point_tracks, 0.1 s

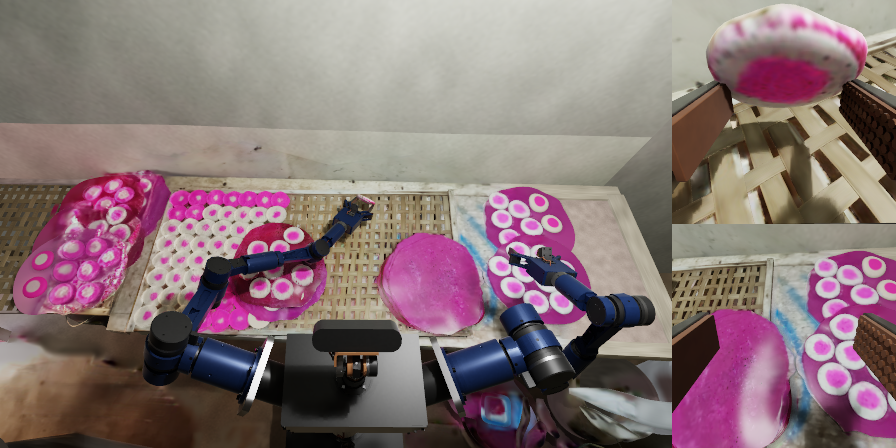R 543 79 1113, -2 -31 95, 100 6 4, 75. L 113 -85 1541, 50 -51 70, 85 45 -28, 64. Camera 1352, 0 -51 -86
0: (546.3, 269.0, 0.999)
1: (507.7, 250.6, 1.111)
2: (539.9, 252.3, 1.115)
10: (350.0, 217.9, 1.458)
11: (373.5, 207.5, 1.530)
12: (355.3, 198.3, 1.553)

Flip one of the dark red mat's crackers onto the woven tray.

0: (546.3, 269.1, 1.000)
1: (507.7, 250.6, 1.111)
2: (539.9, 252.3, 1.115)
10: (353.7, 216.7, 1.481)
11: (375.1, 205.8, 1.554)
12: (361.5, 198.5, 1.573)
